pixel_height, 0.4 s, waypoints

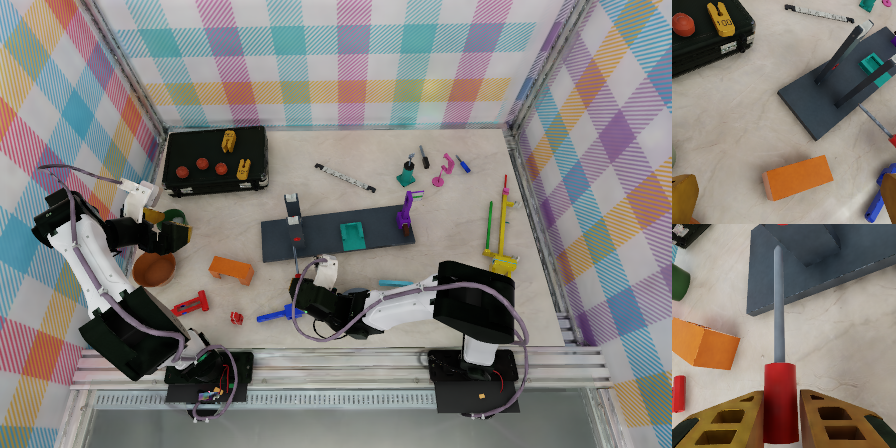R -98 891 346, -53 57 63, 78 61 12, 16. L -359 720 418, 53 64 55, 83 -26 -50, 93. Camera 960, -1 87 50, 100 1 0

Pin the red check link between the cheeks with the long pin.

R301282070501502500484 L173224240500500500500
